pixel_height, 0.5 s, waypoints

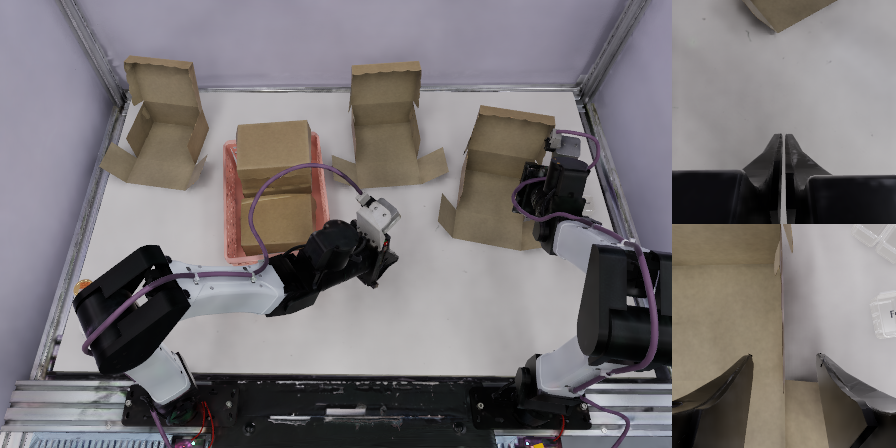R 384 879 569, 18 56 81, 98 0 -22, 45. L 85 841 420, 76 39 53, 62 -19 -76, 2. Camera 956, -2 87 50, 100 2 0

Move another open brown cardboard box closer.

R532192054505500499456 L392255115500500500501
